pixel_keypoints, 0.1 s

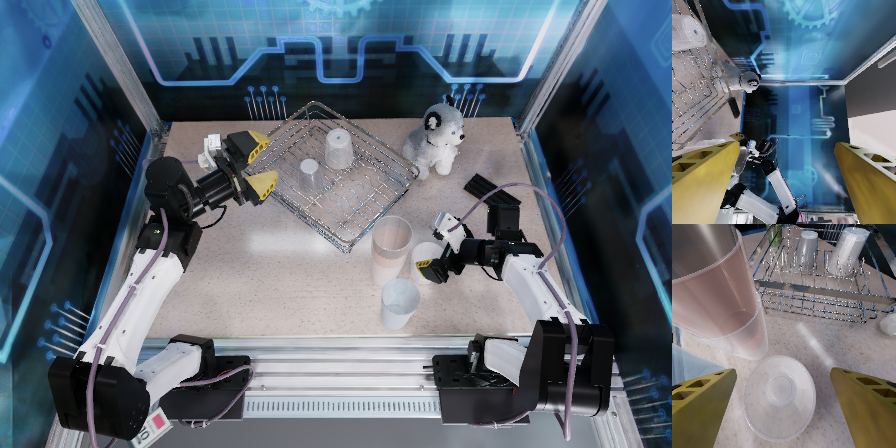R 216 57 939, -68 -3 74, 50 -75 43, 92. L -125 -118 751, 80 -52 30, -1 -51 -86, 92. Camera 961, -1 -51 -86

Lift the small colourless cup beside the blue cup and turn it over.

R641544499582569495602510500 L376452500428372497438433503
